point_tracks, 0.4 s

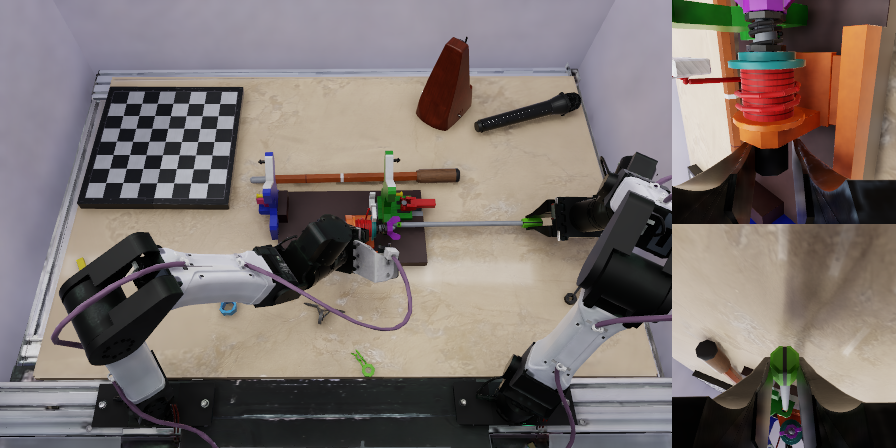R 386 -2 1043, -25 12 96, 1 99 -12, 18. L 11 11 1000, 51 -30 81, 1 94 34, 25. Camera 957, -1 -48 -88
0: (577.3, 214.7, 0.927)
1: (534.8, 213.3, 1.045)
2: (535.9, 232.7, 1.041)
10: (306.2, 252.3, 0.903)
11: (341.9, 241.4, 1.008)
12: (341.7, 218.7, 0.992)

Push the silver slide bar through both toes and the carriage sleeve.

0: (577.2, 214.7, 0.927)
1: (535.0, 217.0, 1.044)
2: (535.6, 229.0, 1.041)
10: (305.0, 253.0, 0.900)
11: (341.8, 240.1, 1.002)
12: (341.6, 223.3, 0.992)
